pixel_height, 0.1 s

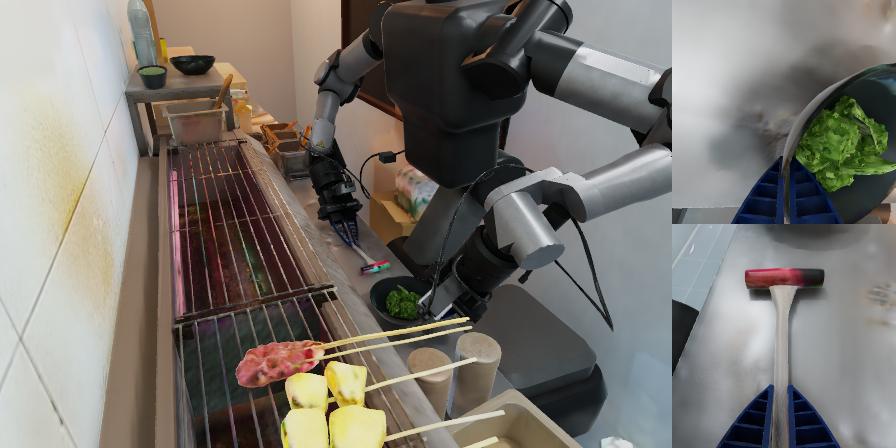R 37 570 947, 34 60 -72, -90 0 -43, 9. L 179 542 630, -34 89 31, -66 -46 59, 3. Camera 583, 0 48 88, 100 1 0

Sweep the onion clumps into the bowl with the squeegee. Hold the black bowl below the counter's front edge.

R352243010501500500491 L430315039500500500497
